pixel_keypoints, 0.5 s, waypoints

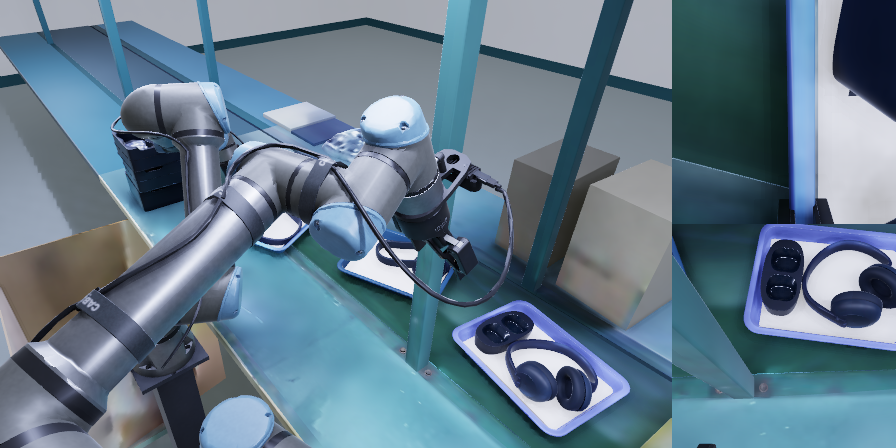R 173 61 772, 37 58 73, 60 45 -66, 88. L -303 -69 1645, 33 87 37, 82 -7 -57, 11. Camera 905, 0 -83 -56

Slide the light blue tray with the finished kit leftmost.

L397422505415465511410466506
